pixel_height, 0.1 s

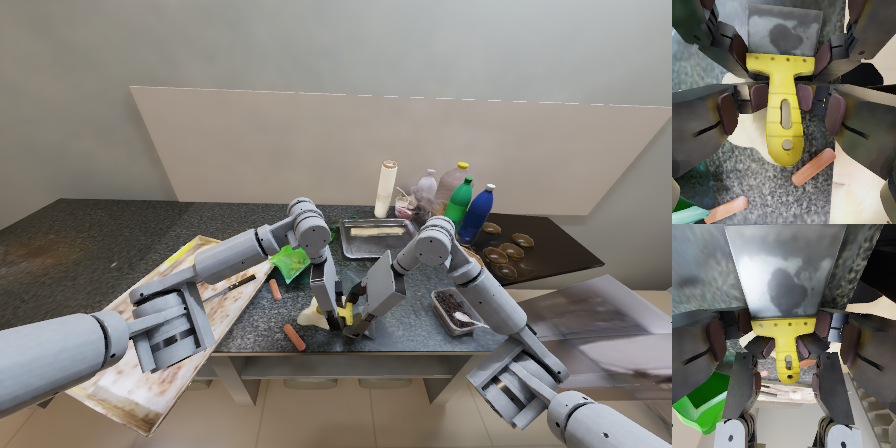R 70 727 439, -41 91 4, -12 -1 -99, 79. L 37 730 437, 24 97 -1, -4 0 -100, 23. Base. Camera 752, 2 60 80, 100 -4 0

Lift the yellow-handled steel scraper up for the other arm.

R348317025500500500499 L339318023500500500503 B500500500
